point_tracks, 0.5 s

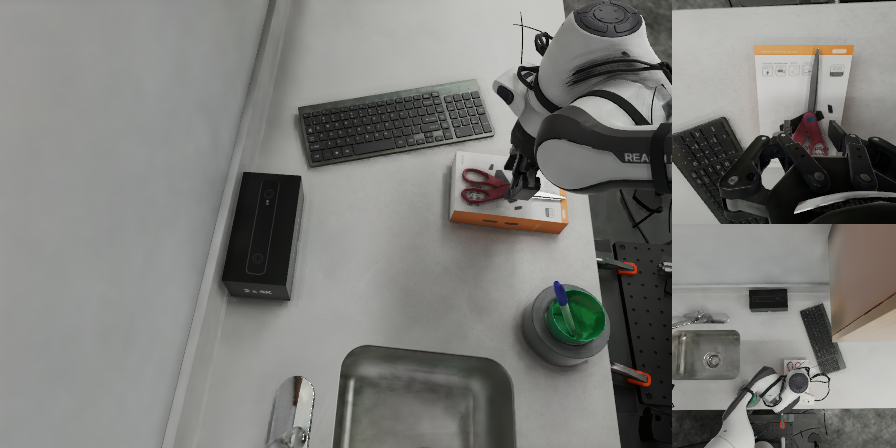R 298 -73 860, 1 44 90, -14 89 -44, 50. Camera 809, -1 -45 -89
0: (536.8, 138.6, 0.752)
1: (512.0, 163.5, 0.875)
2: (512.5, 198.8, 0.844)

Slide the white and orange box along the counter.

0: (497.7, 123.8, 0.753)
1: (479.6, 143.6, 0.883)
2: (478.7, 194.3, 0.837)
